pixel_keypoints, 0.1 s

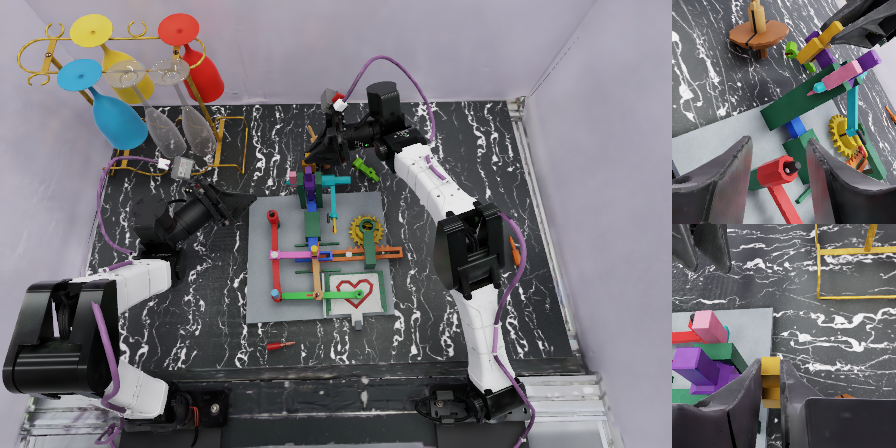R -59 -152 796, -98 14 11, -7 -88 47, 13. L -197 -63 785, 64 -65 40, 63 15 -76, 40. Camera 839, 1 -37 -93

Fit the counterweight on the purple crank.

R527383497474401501473391494 L367511500417459497403455503
